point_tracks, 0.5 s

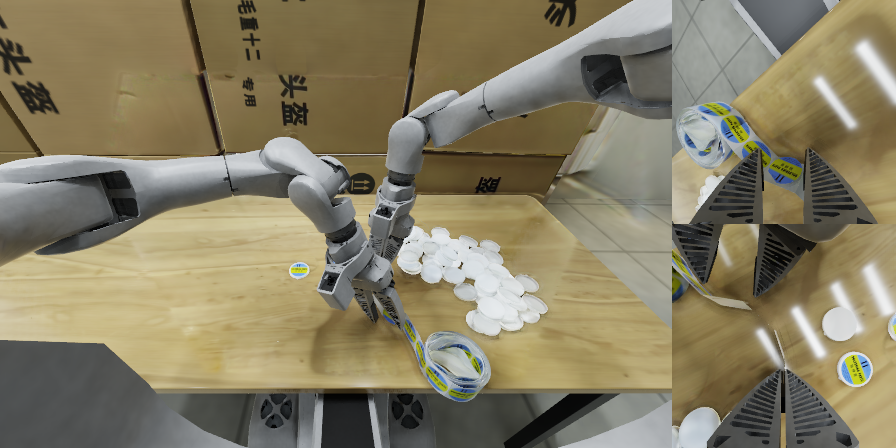R 112 114 696, -10 86 51, -89 -30 34, 1. L 109 205 583, 41 79 46, -75 0 66, 55. Base. Camera 564, 1 -79 -62
0: (388.7, 228.7, 0.635)
1: (383.5, 269.8, 0.692)
2: (375.7, 266.8, 0.699)
10: (366.9, 280.7, 0.527)
11: (372.2, 315.3, 0.608)
12: (402.7, 323.3, 0.558)
base: (0.000, 0.000, 0.000)

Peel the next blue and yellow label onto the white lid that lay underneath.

0: (387.7, 226.7, 0.641)
1: (382.4, 267.5, 0.698)
2: (375.1, 264.7, 0.705)
10: (364.9, 278.8, 0.529)
11: (371.1, 314.4, 0.607)
12: (400.9, 323.7, 0.554)
